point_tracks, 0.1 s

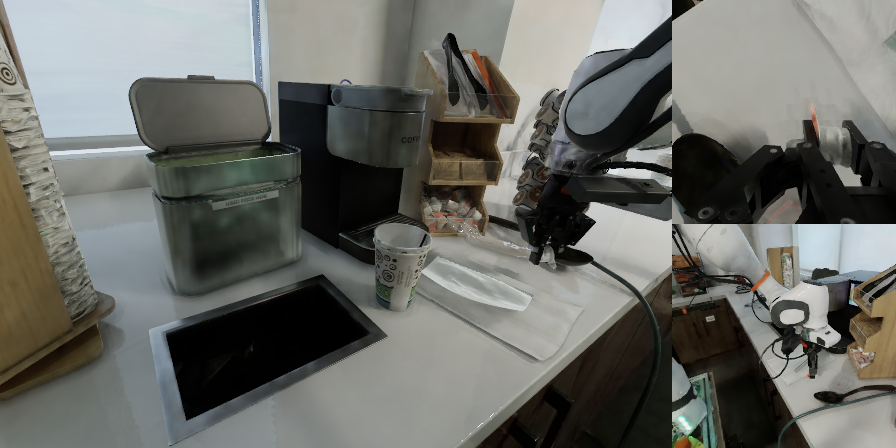R 392 64 616, -4 91 41, -100 -2 -7, 25. Camera 340, 5 -91 -41
0: (563.3, 197.7, 0.567)
1: (553.9, 257.6, 0.617)
2: (531.0, 257.3, 0.614)

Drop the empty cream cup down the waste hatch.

0: (565.4, 197.5, 0.563)
1: (555.7, 257.8, 0.613)
2: (532.9, 257.6, 0.610)
